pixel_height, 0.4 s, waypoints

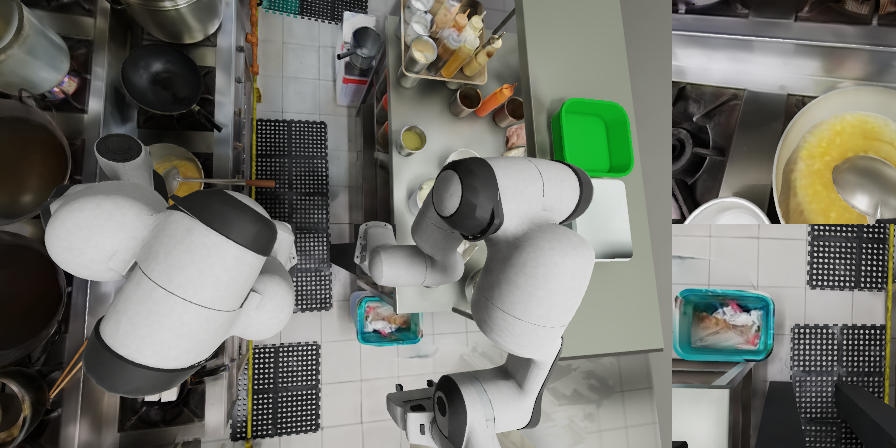R 318 650 -378, -1 100 1, -100 -1 -4, 78. L -448 767 153, -36 92 -13, -18 7 98, 78. Camera 1045, 15 98 9, 99 -15 0

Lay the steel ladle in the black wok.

R416387395500500500501 L182164257509526500500
